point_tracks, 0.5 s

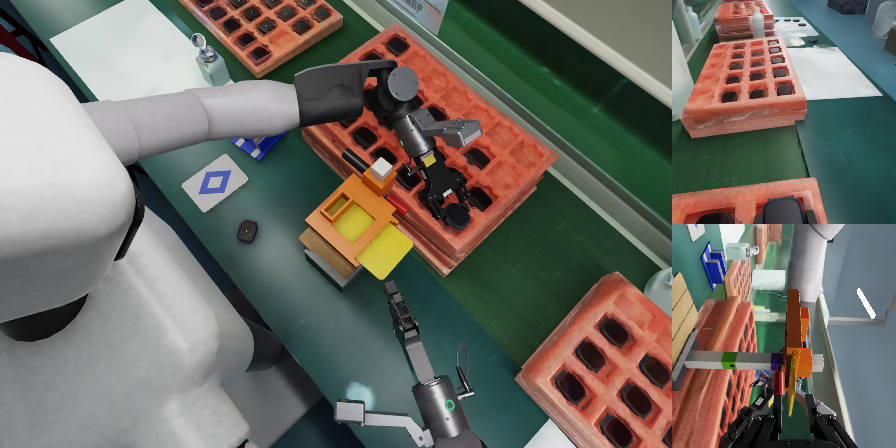R 85 104 594, -32 -89 32, -1 -34 -94, 21. L 234 -23 752, 50 83 24, -81 55 -21, 42. Camera 851, 0 -34 -94
0: (421.2, 369.6, 0.555)
1: (389.4, 293.3, 0.613)
2: (392.7, 288.7, 0.575)
10: (427.9, 159.1, 0.724)
11: (443.4, 221.0, 0.745)
12: (466.8, 203.8, 0.759)

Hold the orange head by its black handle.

0: (421.2, 369.6, 0.555)
1: (389.4, 293.4, 0.613)
2: (392.7, 288.6, 0.574)
10: (426.9, 161.0, 0.728)
11: (439.3, 224.7, 0.748)
12: (468.3, 203.4, 0.764)
